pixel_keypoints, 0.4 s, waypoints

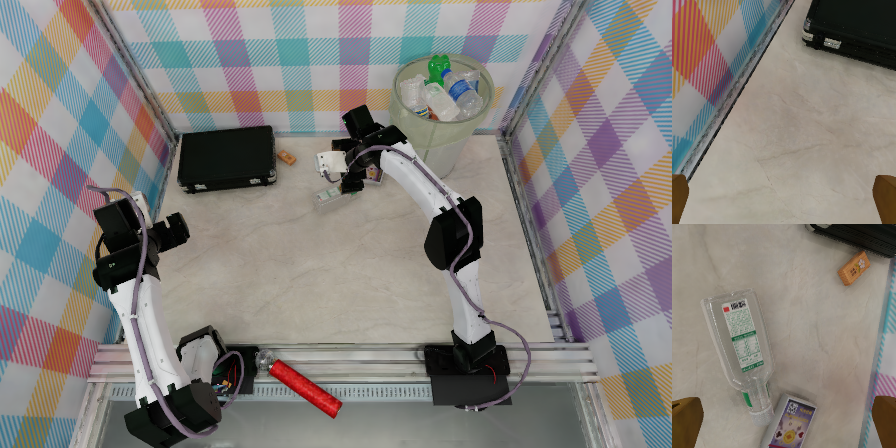R 9 -145 996, -42 12 90, -19 -98 4, 85. L -406 19 823, -29 -21 94, 91 -37 19, 92. Camera 970, -2 -50 -87

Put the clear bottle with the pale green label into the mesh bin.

R516412528504467518491411528 L308534500345498501292528499
